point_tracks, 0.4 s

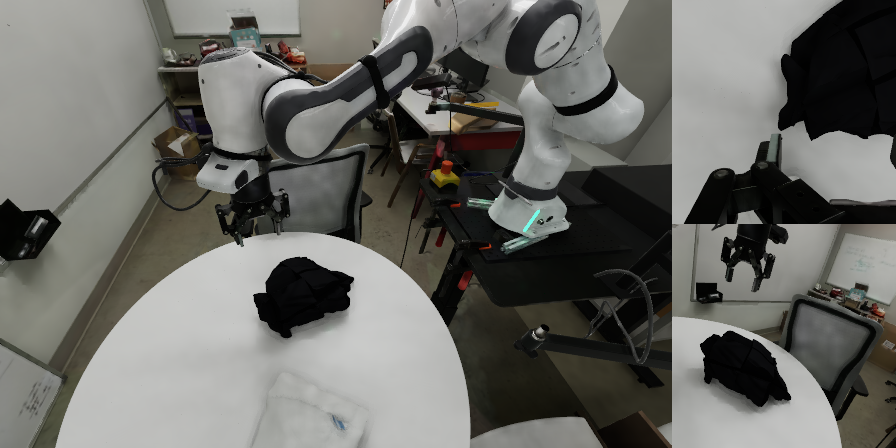R -162 30 601, -2 77 64, 88 -28 38, 77. Camera 694, 1 -76 -65
0: (250.7, 190.6, 0.524)
1: (237.2, 245.4, 0.583)
2: (281.9, 231.6, 0.619)

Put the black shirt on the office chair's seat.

0: (246.7, 213.8, 0.528)
1: (234.4, 270.6, 0.578)
2: (278.5, 245.5, 0.634)
